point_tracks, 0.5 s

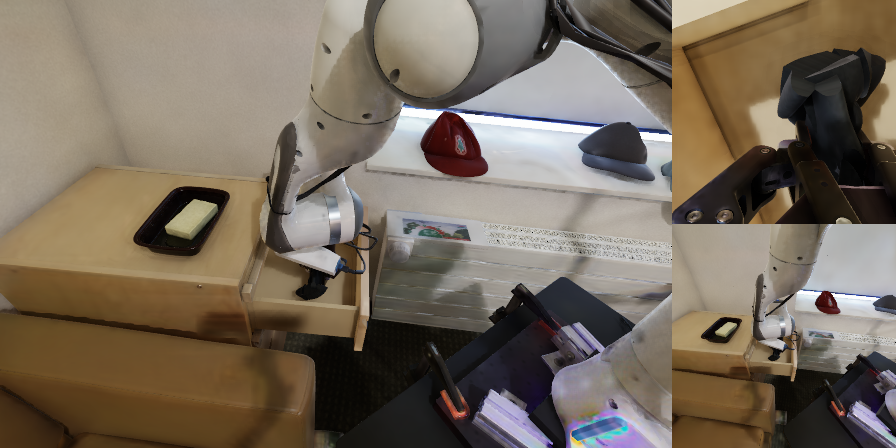R -44 139 828, -5 76 65, -91 -30 28, 33. Camera 525, 6 -76 -65
0: (319.5, 244.4, 0.750)
1: (327.9, 281.8, 0.821)
2: (309.4, 274.7, 0.835)

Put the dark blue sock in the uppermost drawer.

0: (321.1, 252.7, 0.777)
1: (323.3, 286.1, 0.851)
2: (316.5, 283.3, 0.857)
